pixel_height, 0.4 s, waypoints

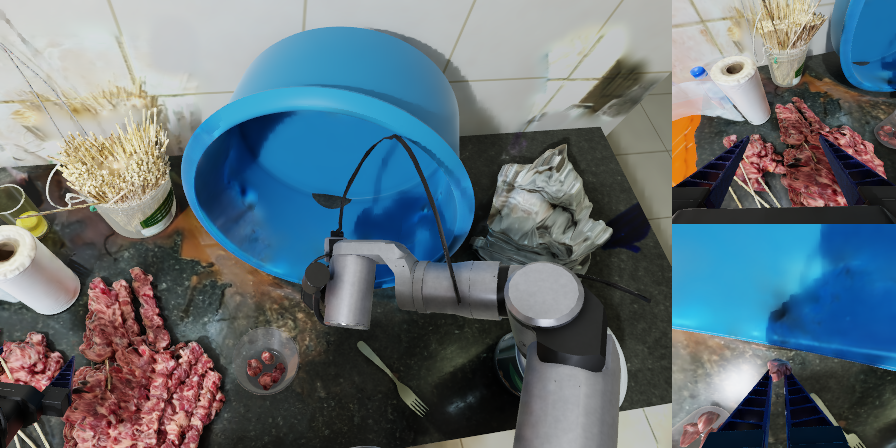R 98 908 288, -1 96 28, 100 0 4, 17. L -364 763 139, 7 58 81, 99 2 -10, 103. Camera 959, 10 89 45, 99 -12 0

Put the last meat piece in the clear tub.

R288324143500447505494 L035357196500500500501
